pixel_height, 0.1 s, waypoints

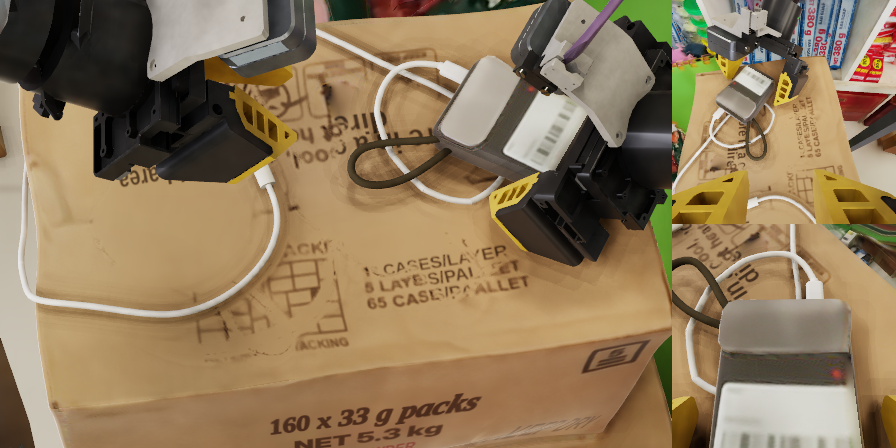R 100 842 415, -66 66 35, 48 2 88, 91. L -57 680 357, 76 65 4, 7 -1 -100, 30. Camera 851, -3 92 39, 100 4 0

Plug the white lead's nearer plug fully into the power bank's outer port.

R561118047500500501502 L273103171500500500499
